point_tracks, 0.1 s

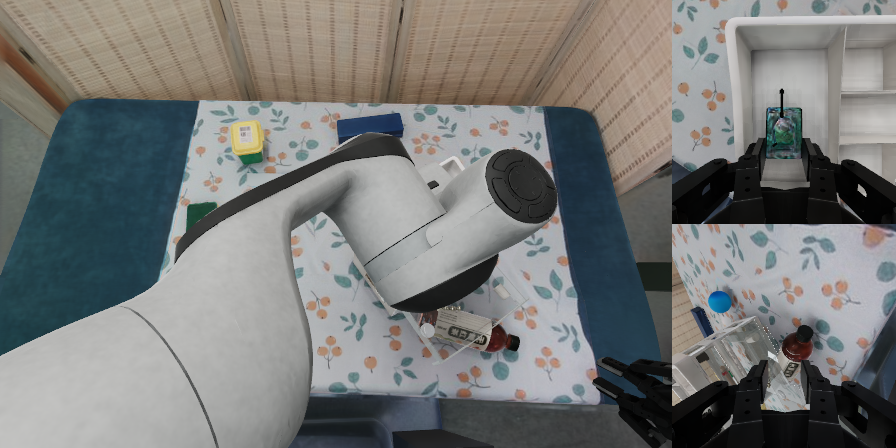R 433 242 623, -49 -24 84, 0 96 28, 30. L 127 52 643, -9 26 96, 85 -48 21, 32. Camera 845, -1 -40 -91
0: (706.5, 428.5, 0.522)
1: (612.8, 363.4, 0.616)
2: (606.7, 390.3, 0.630)
10: (438.6, 239.3, 0.528)
11: (426.5, 247.6, 0.649)
12: (400.6, 263.5, 0.638)

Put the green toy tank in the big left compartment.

0: (706.5, 428.5, 0.522)
1: (612.8, 363.3, 0.616)
2: (606.6, 390.3, 0.630)
10: (444.4, 239.3, 0.533)
11: (424.0, 253.6, 0.650)
12: (414.3, 259.9, 0.645)
